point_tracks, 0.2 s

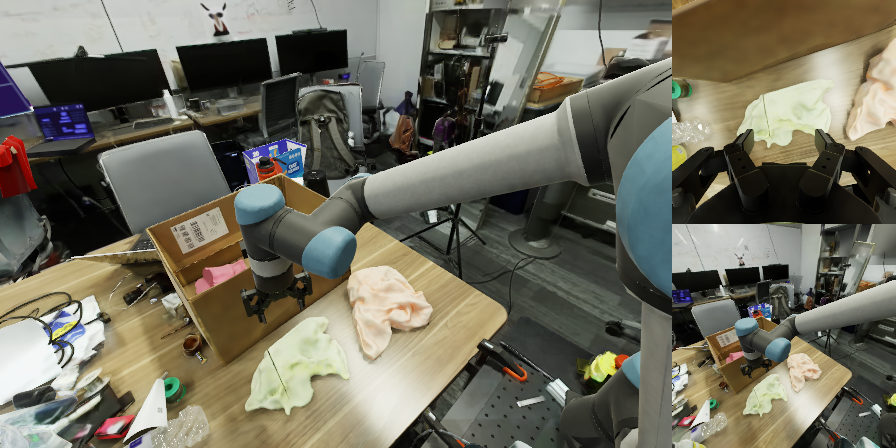R -116 188 644, 1 77 64, 91 -27 31, 72. Camera 738, -7 -80 -59
0: (274.2, 274.2, 0.567)
1: (260.9, 318.8, 0.630)
2: (302.3, 303.6, 0.658)

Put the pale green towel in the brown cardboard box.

0: (275.2, 283.5, 0.561)
1: (261.9, 328.6, 0.622)
2: (302.6, 310.6, 0.654)
